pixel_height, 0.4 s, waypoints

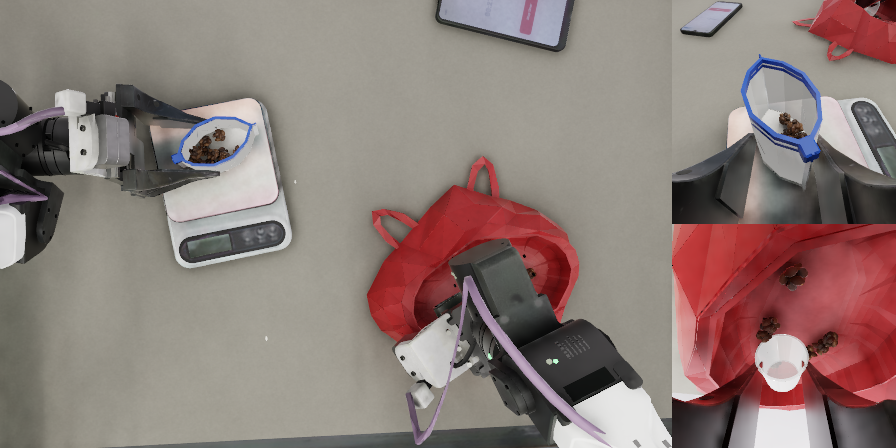R 259 674 -59, 13 98 12, -55 -2 83, 34. L -85 649 96, 100 3 4, 4 0 -100, 49. Camera 706, 9 100 2, 100 -9 0

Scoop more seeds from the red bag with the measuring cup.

R493304032492522508491 L206148057500500500495
